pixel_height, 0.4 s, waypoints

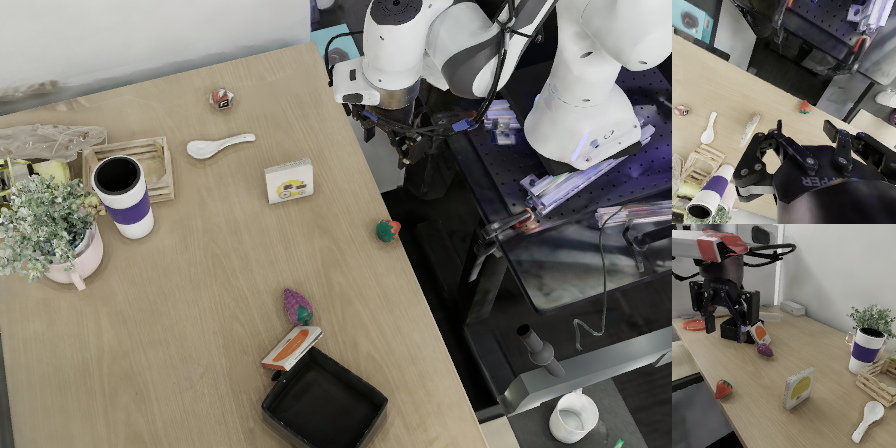R 86 1122 834, 2 100 4, 71 1 -71, 76. Camera 1328, 0 85 52, 100 0 0

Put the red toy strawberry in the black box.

R388221051496486502501
